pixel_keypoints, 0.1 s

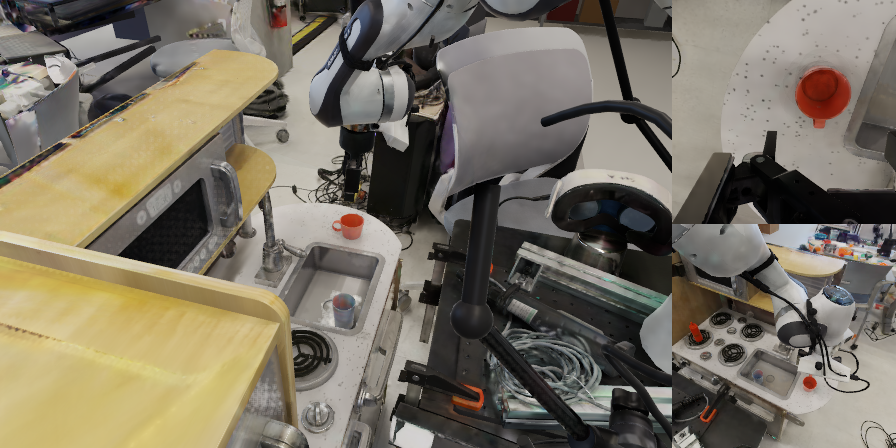R 34 -77 1075, -7 77 63, -9 63 -77, 80. Camera 698, 0 -81 -59

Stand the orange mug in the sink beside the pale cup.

R524382504523436503518474496
